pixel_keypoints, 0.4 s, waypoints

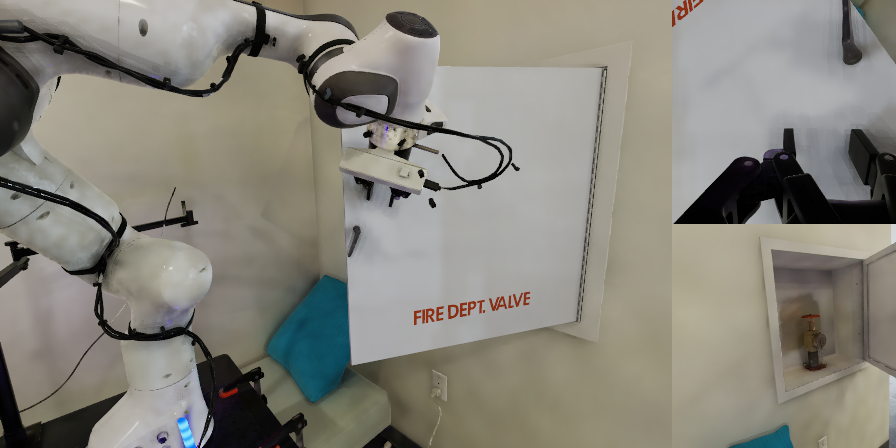R 94 -55 705, 0 57 82, -93 -31 21, 44. Camera 526, -5 -98 -20

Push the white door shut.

R534410603545473588519458594
